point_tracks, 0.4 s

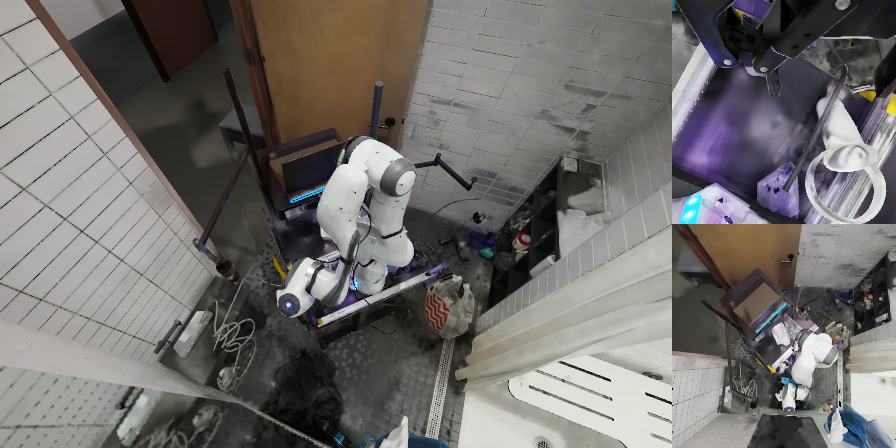R -89 259 1185, 13 8 99, -79 -59 16, 74. Camera 1276, 0 -54 -84
0: (306.6, 293.5, 1.066)
1: (322.8, 296.5, 1.177)
2: (304.4, 281.8, 1.192)

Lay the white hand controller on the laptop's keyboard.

0: (300.5, 289.0, 1.099)
1: (317.3, 291.8, 1.210)
2: (299.9, 277.1, 1.225)
